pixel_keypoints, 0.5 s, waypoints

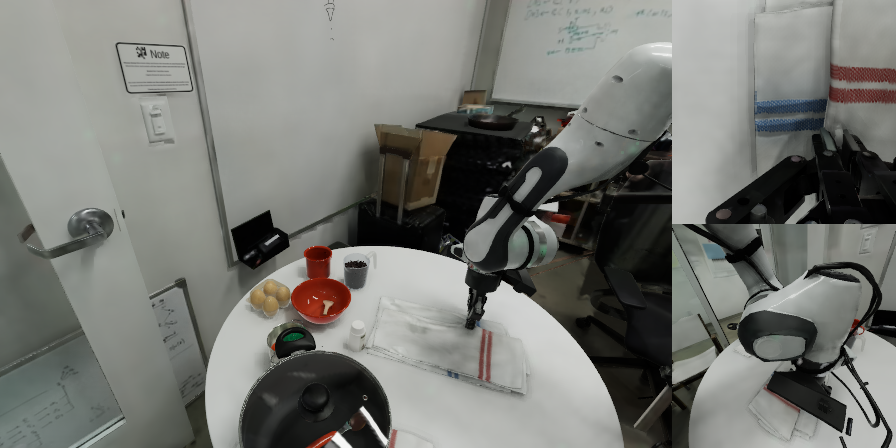R 341 256 831, -7 94 35, -32 31 -90, 10. Camera 631, 1 -89 -46

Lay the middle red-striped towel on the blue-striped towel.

R640580531630637522631644533
